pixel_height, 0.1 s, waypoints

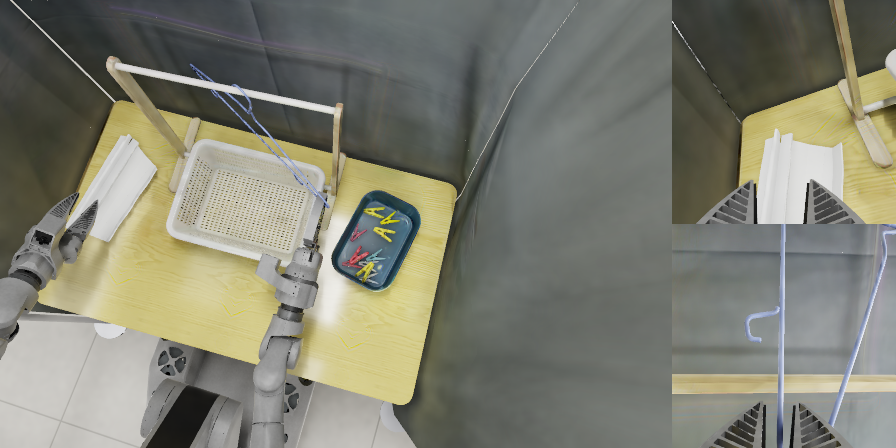R -31 1001 284, 27 -13 95, -6 -99 -12, 18. L -576 1044 289, 5 60 80, 88 35 -32, 34. Camera 1247, 0 97 22, 100 0 0

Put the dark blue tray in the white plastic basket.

R316216241500499501503 L077217243508502493501
